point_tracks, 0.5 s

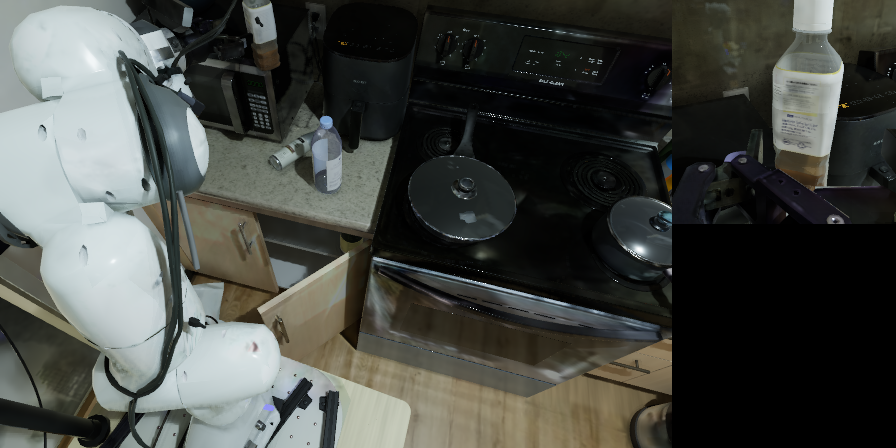R -222 -443 878, 64 -53 55, 76 55 -36, 88. Camera 892, 0 -55 -83
0: (194.1, 44.2, 0.812)
1: (223.3, 21.4, 0.897)
2: (254.7, 38.9, 0.859)

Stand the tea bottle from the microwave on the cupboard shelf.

0: (194.2, 30.6, 0.856)
1: (237.1, 14.7, 0.932)
2: (254.6, 36.5, 0.880)
